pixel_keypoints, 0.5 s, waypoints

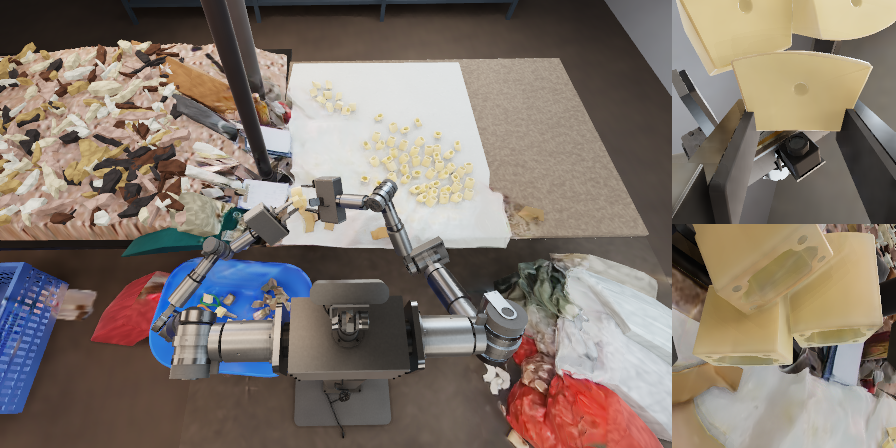R -105 -93 1206, -75 -11 66, -14 -94 -31, 80. L -153 -62 1193, 82 -56 -11, -50 -60 -62, 29. Camera 1518, 0 -47 -88

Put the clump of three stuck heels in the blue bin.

R497458477474475478470434477 L426496492450462494456473489
